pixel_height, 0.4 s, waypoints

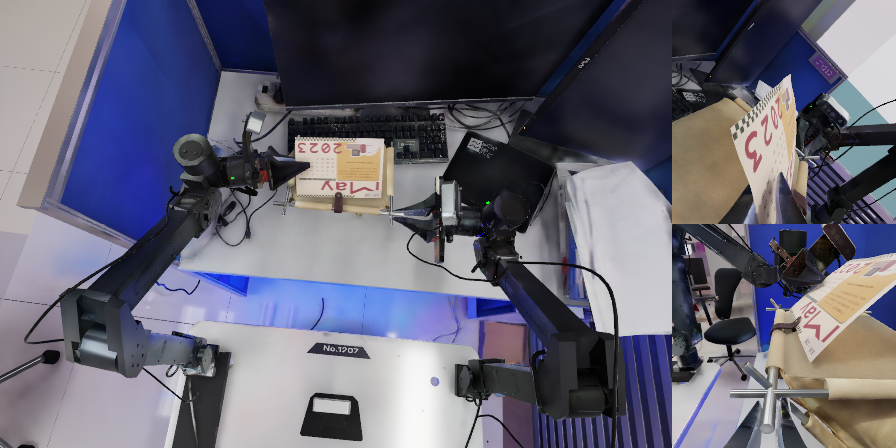R 127 657 220, -100 0 10, 9 4 99, 8. L -55 609 303, 99 -1 13, 9 -69 -72, 11. Camera 906, 1 96 30, 100 -1 0

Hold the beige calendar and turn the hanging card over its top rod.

R399216249500500500492 L302165298500501500503
